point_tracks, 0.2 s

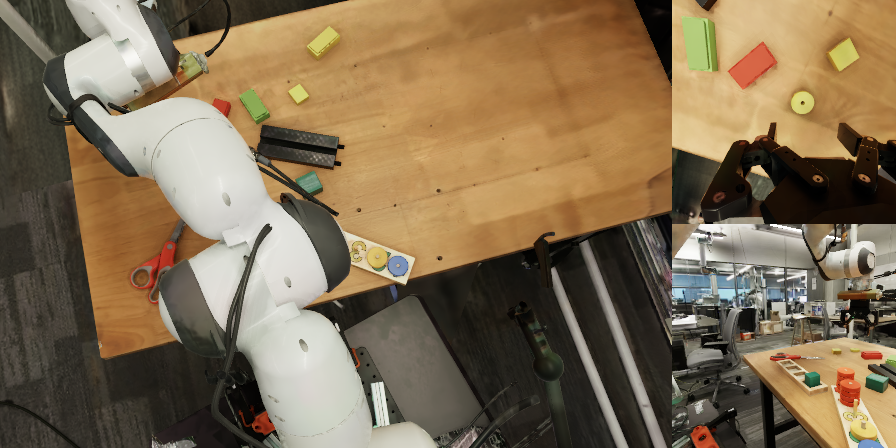R -329 -236 1144, 1 26 96, -79 60 -15, 73. Camera 1118, 0 -26 -97
0: (138.0, 63.9, 1.029)
1: (179.5, 83.0, 1.151)
2: (137.9, 111.4, 1.137)

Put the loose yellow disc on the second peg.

0: (148.0, 79.9, 1.062)
1: (186.9, 96.2, 1.185)
2: (147.0, 124.0, 1.171)
